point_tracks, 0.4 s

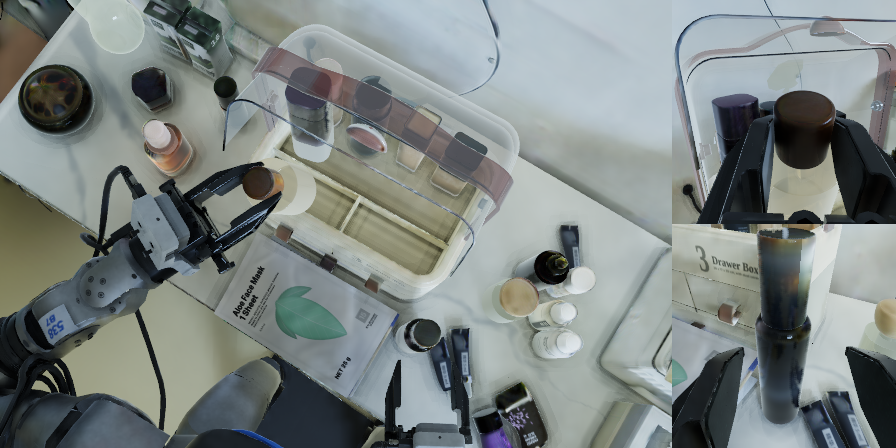R 101 165 730, 4 -93 36, 100 3 -2, 57. L -68 -36 596, 84 -55 -5, 53 83 -14, 29. Camera 863, 0 -21 -98
0: (427.6, 486.7, 0.687)
1: (392.0, 370.2, 0.731)
2: (460.4, 372.7, 0.729)
10: (154.2, 256.1, 0.602)
11: (276.0, 207.2, 0.592)
12: (248.2, 162.9, 0.599)

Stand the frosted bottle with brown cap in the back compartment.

0: (420.9, 493.7, 0.693)
1: (385.9, 377.5, 0.736)
2: (454.4, 380.3, 0.736)
10: (227.6, 245.1, 0.611)
11: (343.8, 188.8, 0.615)
12: (321.4, 157.6, 0.621)
